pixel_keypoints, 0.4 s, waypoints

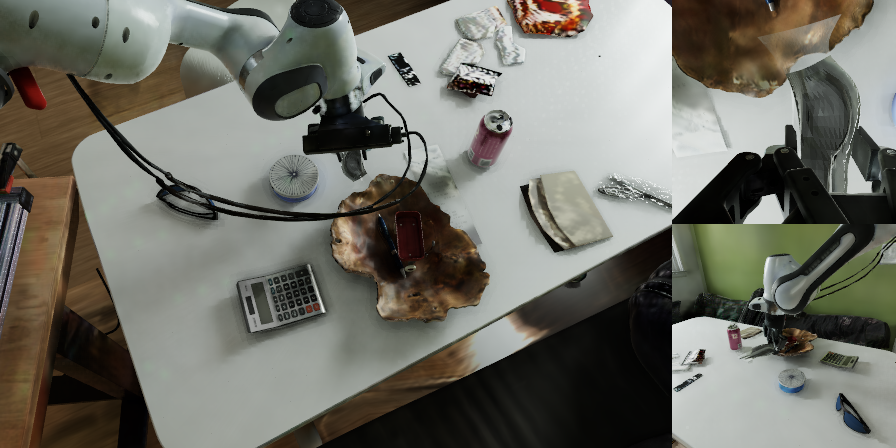R 31 -134 960, 17 43 88, -99 8 15, 44. Camera 897, 0 -45 -89

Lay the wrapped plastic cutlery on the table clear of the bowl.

R502277574517338569505340562
